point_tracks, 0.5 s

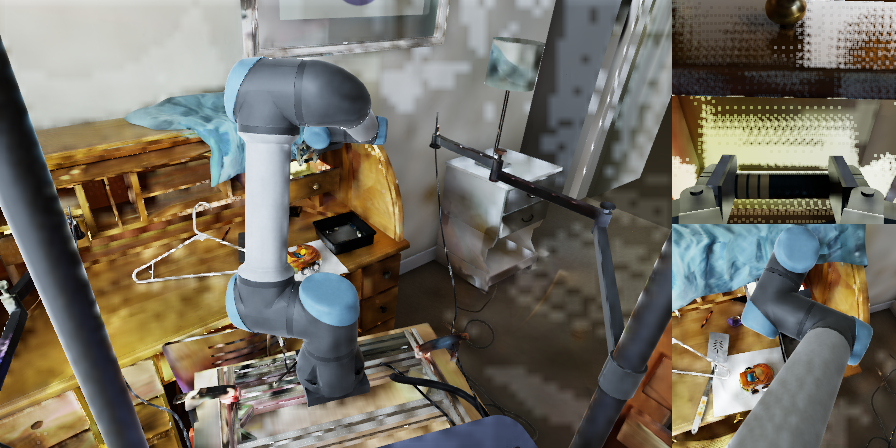R -94 -216 1414, -28 53 80, -83 29 -48, 46. Camera 816, 0 -86 -51
0: (316.7, 134.8, 1.318)
1: (316.2, 157.6, 1.430)
2: (299.3, 161.8, 1.399)

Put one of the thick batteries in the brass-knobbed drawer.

0: (313.8, 144.5, 1.351)
1: (308.7, 167.5, 1.453)
2: (302.2, 169.2, 1.441)
